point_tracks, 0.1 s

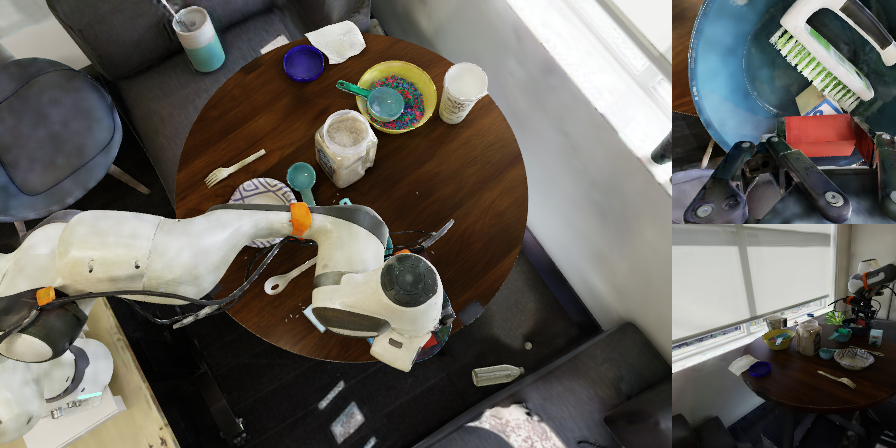R 148 207 891, 17 39 90, 93 -36 -2, 61. Camera 968, 0 -29 -96
0: (413.4, 321.0, 0.782)
1: (394.7, 341.8, 0.892)
2: (435.1, 326.6, 0.890)

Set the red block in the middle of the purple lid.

0: (414.0, 320.3, 0.783)
1: (404.7, 337.6, 0.891)
2: (425.1, 329.9, 0.891)
